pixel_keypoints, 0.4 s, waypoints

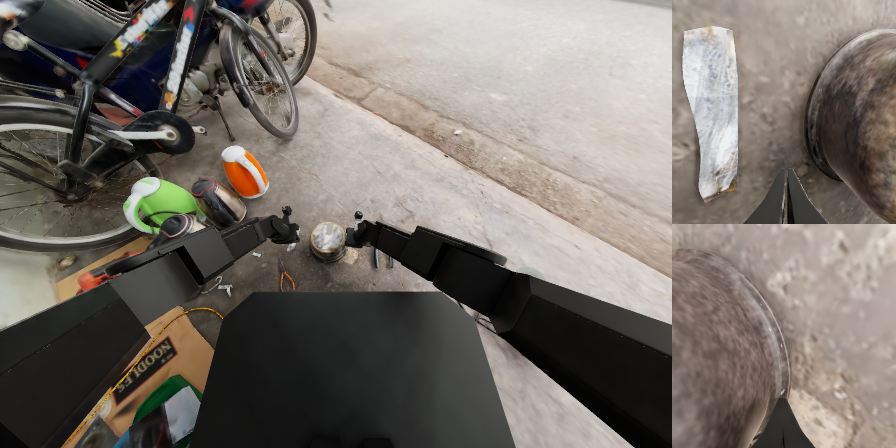R 57 82 782, -36 38 85, 93 15 33, 0. L -156 64 762, 40 37 84, 91 -11 -39, 1. Base. Camera 752, -1 -49 -87

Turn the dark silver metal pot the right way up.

R528515500 L451511521471524521469525515 B500500501
